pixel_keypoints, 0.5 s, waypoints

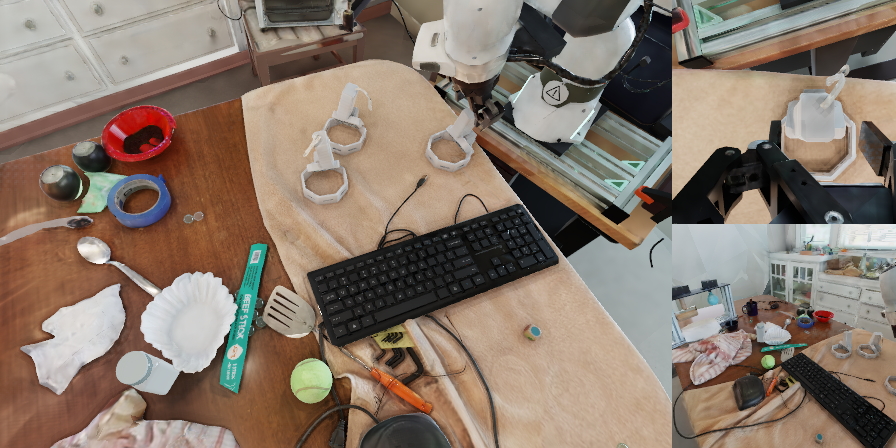R 253 -217 684, 30 15 94, 46 85 -28, 59. Camera 638, 1 -47 -88

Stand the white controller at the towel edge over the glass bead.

R638296559622320549643366552
